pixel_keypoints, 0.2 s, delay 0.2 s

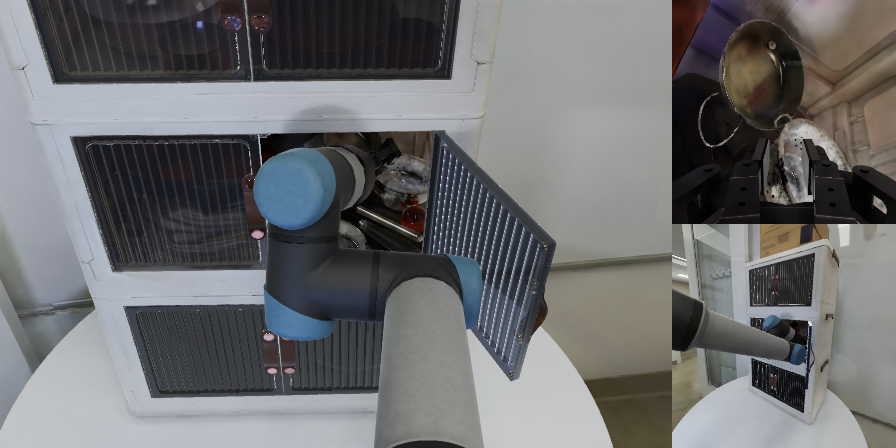R 46 -73 961, 31 -14 94, 80 -50 -33, 24. Camera 947, -1 -74 -67

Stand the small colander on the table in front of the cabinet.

R507430508520436507546410508
